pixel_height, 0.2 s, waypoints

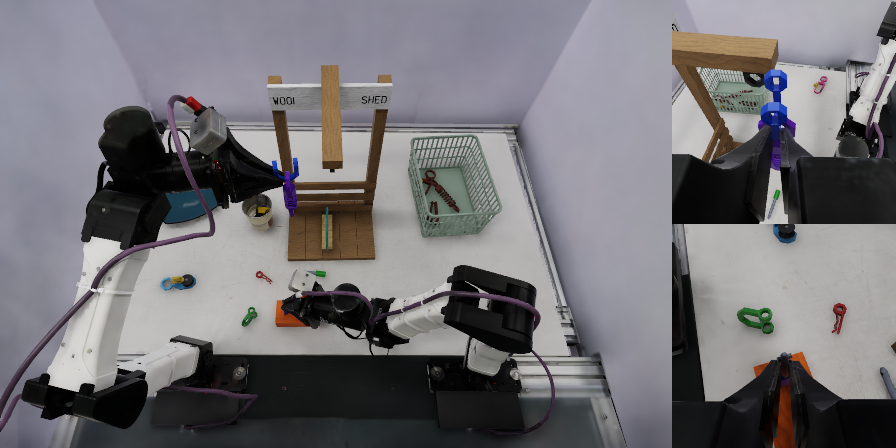R -101 866 302, -92 26 30, 31 -1 95, 5. L -89 495 378, 98 4 18, 18 0 -98, 6. Camera 956, 1 86 51, 100 -1 0

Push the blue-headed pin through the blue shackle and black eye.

R286303100501500503495 L275177461500500500494
